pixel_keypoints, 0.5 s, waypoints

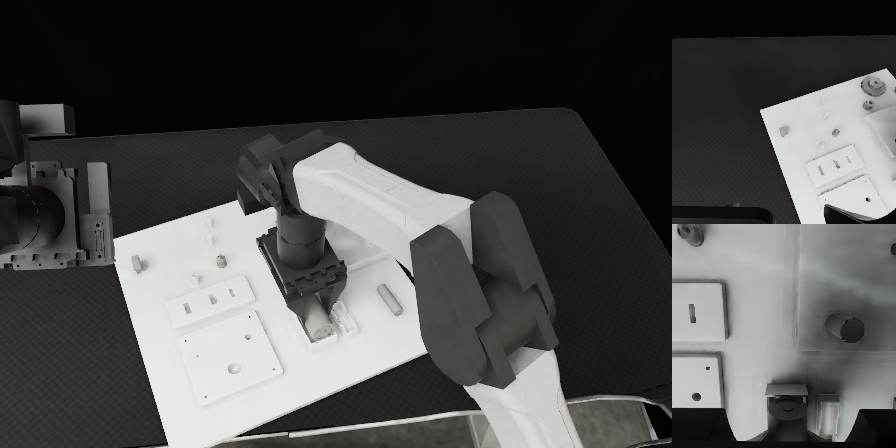R -29 118 810, -5 59 81, 90 -32 29, 29. L -282 31 662, -5 -6 100, 100 -4 4, 74. Camera 711, 0 -70 -72

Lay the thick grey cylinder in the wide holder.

R481560505464641506490626502 L189565501284542500196547500
